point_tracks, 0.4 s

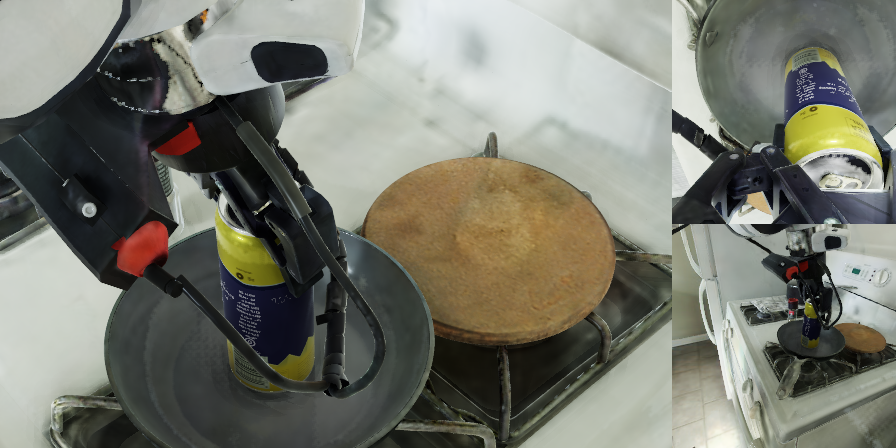R -37 14 628, 20 58 79, -63 -55 56, 58. Camera 597, 0 -72 -69
0: (213.8, 113.2, 0.533)
1: (313.2, 285.4, 0.607)
2: (234.9, 211.6, 0.650)

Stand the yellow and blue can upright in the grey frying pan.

0: (210.0, 121.1, 0.532)
1: (290.2, 274.3, 0.615)
2: (252.6, 238.4, 0.637)
